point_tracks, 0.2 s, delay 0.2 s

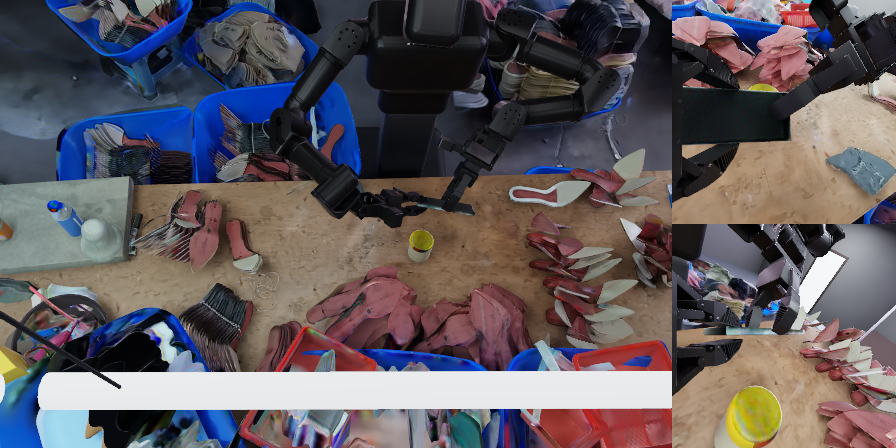R 263 -62 1738, 89 -5 46, -14 92 37, 16. L 331 -52 1742, -46 80 37, 15 -35 93, 75. Camera 1668, 0 -46 -89
0: (389.2, 205.0, 1.683)
1: (423.7, 198.0, 1.731)
2: (421.4, 209.0, 1.744)
10: (466.2, 173.8, 1.697)
11: (444.2, 201.9, 1.786)
12: (445.1, 211.9, 1.698)

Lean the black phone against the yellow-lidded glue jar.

0: (389.3, 205.2, 1.683)
1: (423.3, 200.5, 1.734)
2: (422.0, 206.8, 1.742)
10: (466.2, 173.8, 1.698)
11: (444.1, 201.0, 1.795)
12: (445.2, 212.9, 1.690)
